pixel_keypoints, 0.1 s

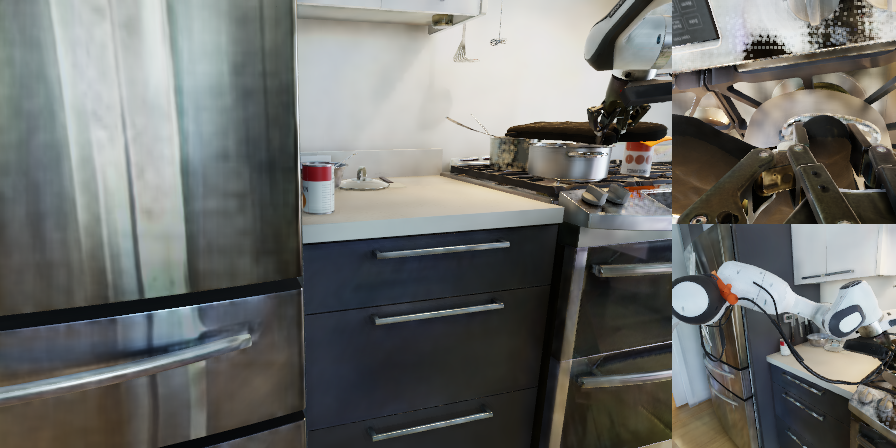R 674 -213 1047, 12 71 69, -99 12 4, 33. Camera 214, 0 -97 -24

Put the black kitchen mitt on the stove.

R787308506769375506760375504
